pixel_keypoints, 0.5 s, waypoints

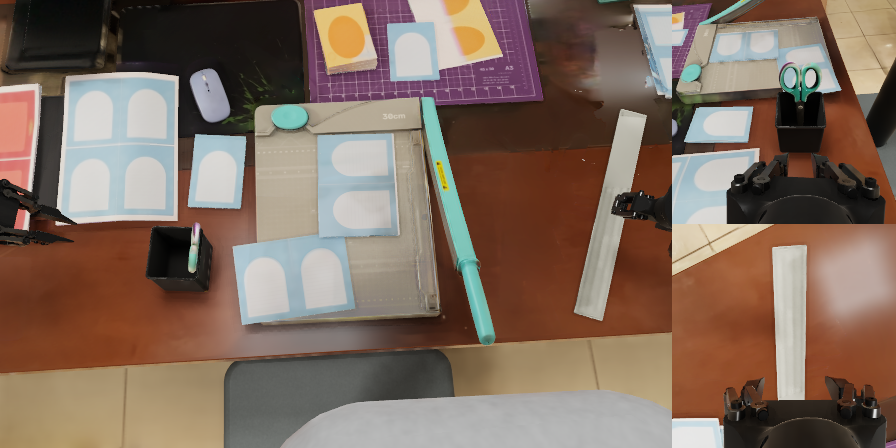R 486 -10 1011, 9 6 99, -94 -31 10, 71. L -400 11 932, 67 26 70, -5 95 -31, 27. Camera 1088, 0 -31 -95

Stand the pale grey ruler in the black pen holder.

R831482500825503500771479500 L144476496223532499228490498
